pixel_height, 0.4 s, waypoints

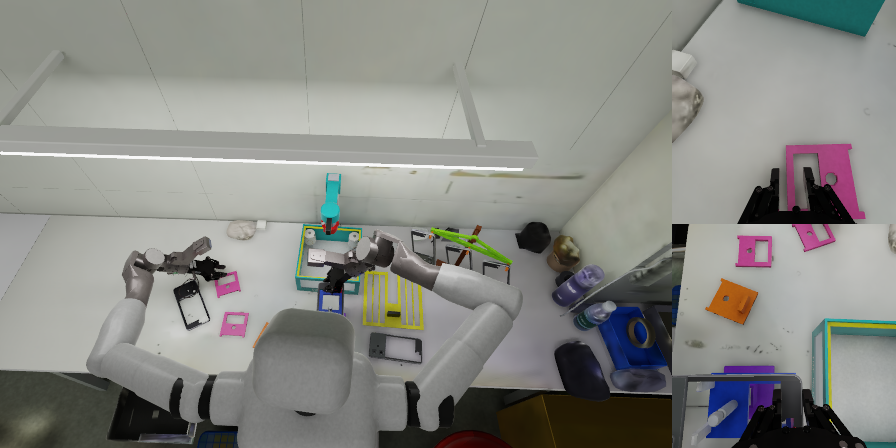R -15 1053 494, -50 86 2, 3 0 100, 22. L -397 1194 615, 67 70 23, 33 -1 -94, 25. Camera 1235, 1 82 57, 100 -1 0

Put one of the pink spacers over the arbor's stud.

R327285181501500501478 L223273020500500501501
